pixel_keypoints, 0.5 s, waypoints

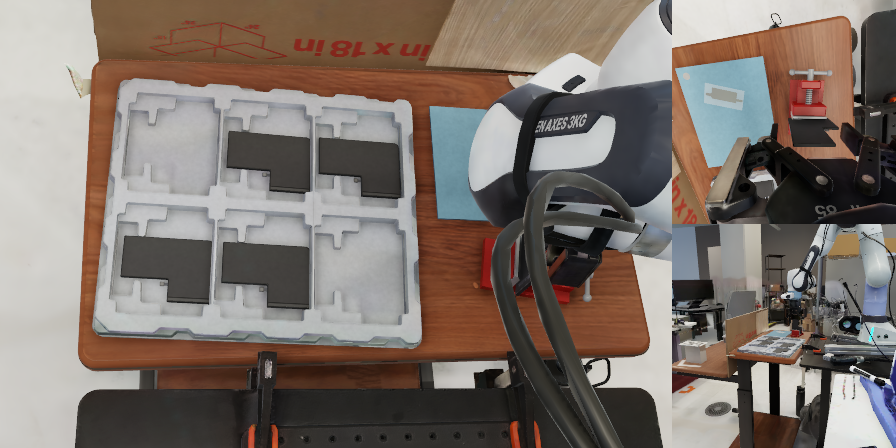R 212 11 880, -9 42 90, -10 90 -43, 79. Camera 851, 16 -39 -91

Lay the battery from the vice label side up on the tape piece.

R678430510702452497699579501
